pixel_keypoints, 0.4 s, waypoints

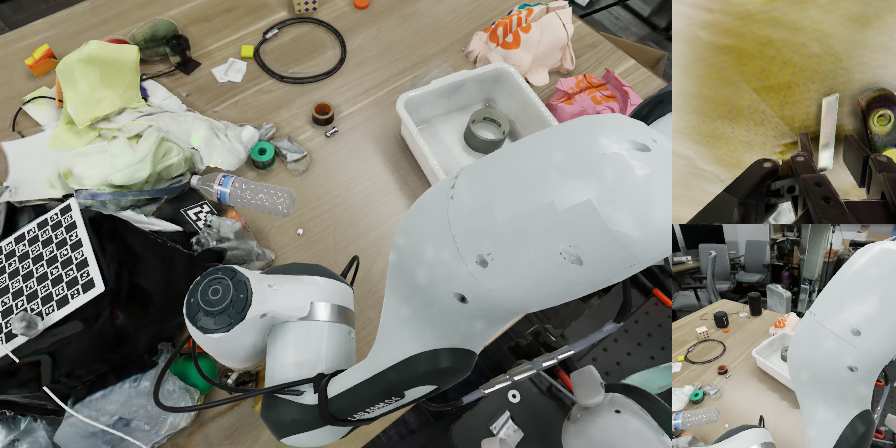R -115 227 757, 1 45 89, -63 69 -34, 28. Camera 794, 0 -45 -89

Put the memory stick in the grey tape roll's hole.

R418684507439693505421724507
